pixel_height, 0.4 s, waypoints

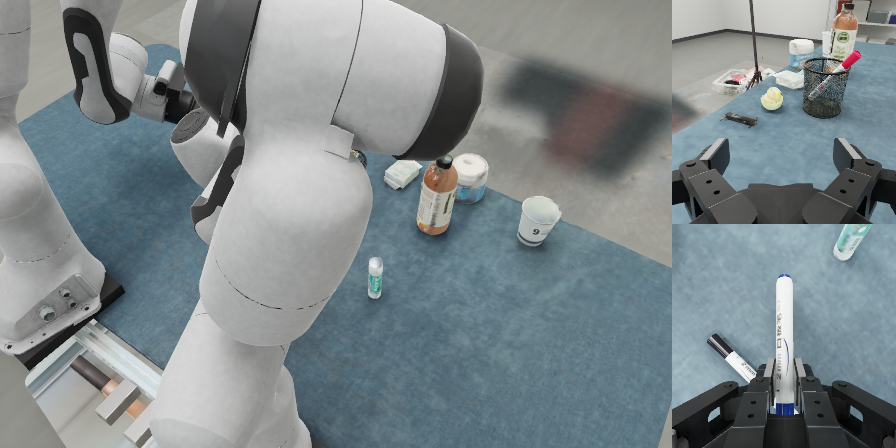R -96 805 637, 32 94 7, 25 -1 -97, 14. L -209 783 962, 94 34 -6, -7 0 -100, 85. Camera 889, 0 75 66, 100 0 0

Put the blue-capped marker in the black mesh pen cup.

R308153207496526552486 L240126106500500500500
